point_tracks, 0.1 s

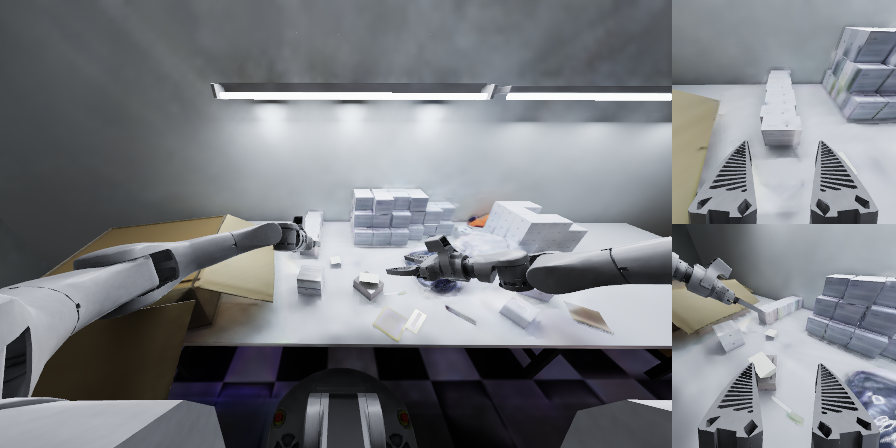R 238 154 735, -54 15 83, 77 -32 56, 108. L -139 97 910, 4 18 98, 100 2 -4, 118. Base. Camera 654, 0 -86 -50
0: (427.8, 265.5, 0.636)
1: (388.2, 272.1, 0.700)
2: (407.8, 257.5, 0.771)
10: (301.2, 242.3, 0.792)
11: (321.2, 244.8, 0.907)
12: (292.1, 244.2, 0.912)
base: (0.000, 0.000, 0.000)

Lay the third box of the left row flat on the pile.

0: (427.8, 265.4, 0.636)
1: (388.1, 272.2, 0.699)
2: (407.8, 257.4, 0.771)
10: (301.2, 241.4, 0.800)
11: (321.1, 243.9, 0.916)
12: (291.9, 243.4, 0.921)
